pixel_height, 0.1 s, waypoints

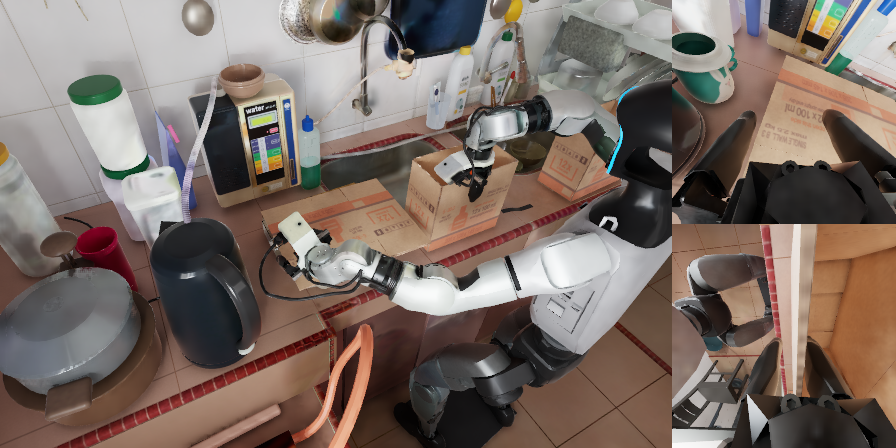R 293 595 715, 2 100 0, -39 1 92, 19. L -76 632 591, -39 54 75, 76 -26 59, 76. Camera 747, 0 69 72, 100 0 0

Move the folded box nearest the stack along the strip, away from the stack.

R467199142499500500486 L298248114499500501500
